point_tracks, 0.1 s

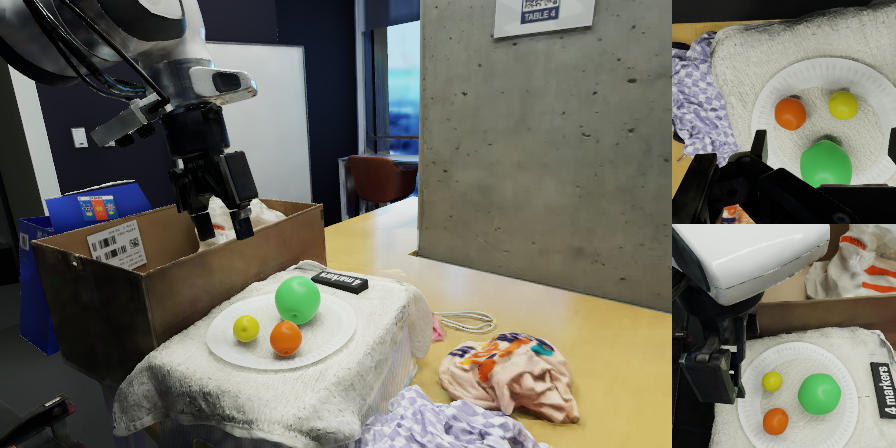R -145 21 532, 22 96 17, -72 4 69, 88. Camera 481, -4 -96 -27
0: (200.6, 149.2, 0.512)
1: (249.5, 238.9, 0.495)
2: (205.4, 240.3, 0.570)

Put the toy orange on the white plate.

0: (200.0, 148.0, 0.515)
1: (247.4, 237.8, 0.497)
2: (203.8, 239.0, 0.572)
